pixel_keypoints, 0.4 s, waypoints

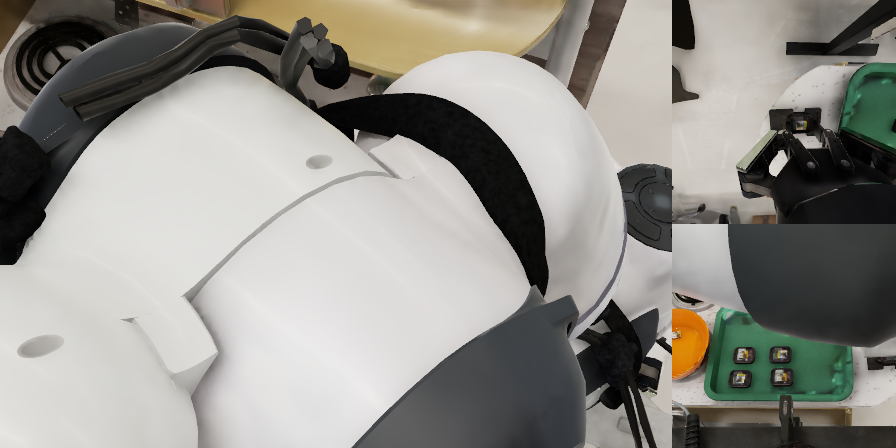R 205 150 977, 0 47 88, -95 -27 15, 43. Camera 954, 0 -48 -88

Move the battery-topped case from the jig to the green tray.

R708581466714681470656655468
